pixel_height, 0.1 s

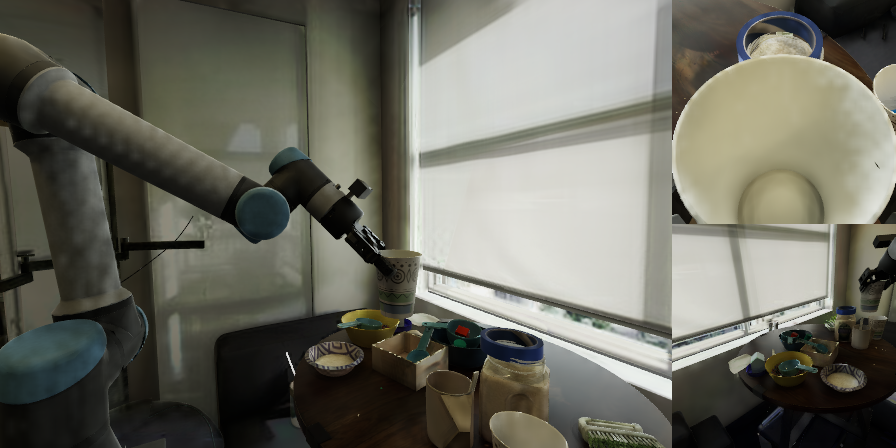R 102 121 602, 69 70 -16, -22 -1 -97, 79. Camera 417, 0 6 100, 100 2 0

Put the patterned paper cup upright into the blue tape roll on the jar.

R400267296500500500500
